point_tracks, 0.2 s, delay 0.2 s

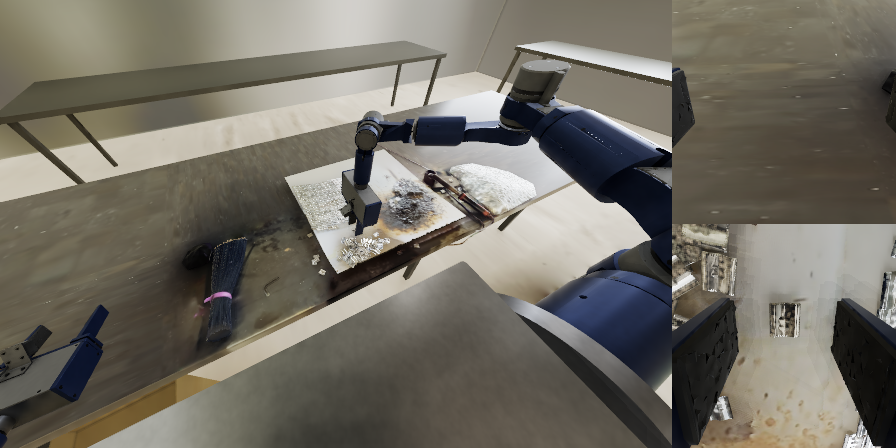R 64 8 704, -1 65 76, -38 -71 59, 42. L -530 200 430, -40 -42 82, 91 -31 28, 86. Base. Head -25 50. Camera 594, 0 -64 -76
0: (359.0, 199.8, 0.612)
1: (359.7, 233.4, 0.686)
2: (351.6, 219.9, 0.723)
10: (24.6, 385.7, 0.332)
11: (103.9, 312.5, 0.445)
12: (37.6, 335.9, 0.415)
base: (0.000, 0.000, 0.000)
head: (-0.436, 0.871)

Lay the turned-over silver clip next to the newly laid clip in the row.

0: (358.7, 201.4, 0.617)
1: (358.4, 232.7, 0.695)
2: (352.5, 222.9, 0.722)
10: (24.8, 385.7, 0.332)
11: (103.9, 312.5, 0.445)
12: (37.7, 335.9, 0.415)
